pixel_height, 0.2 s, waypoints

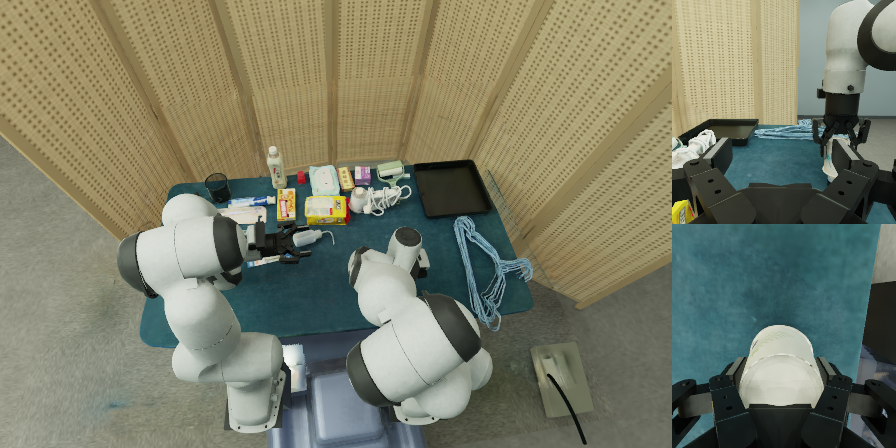R 188 1132 452, 1 100 -1, 14 -1 -99, 59. L -94 996 550, 99 0 15, 15 0 -99, 85. Camera 1228, 0 85 52, 100 0 0

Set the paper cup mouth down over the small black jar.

R391286069500500501499 L309240232500500501500
